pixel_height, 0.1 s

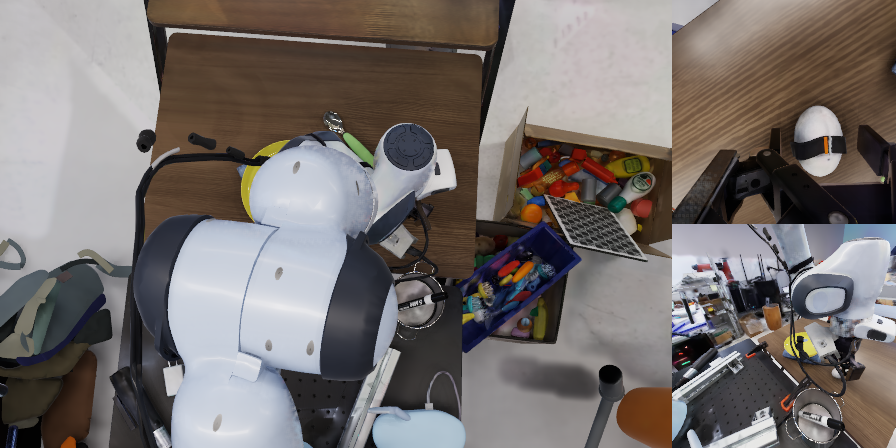R 92 1145 266, 0 100 -1, -82 1 57, 62. Camera 1169, -1 98 20, 100 1 0

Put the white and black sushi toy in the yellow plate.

R392204015500500500459
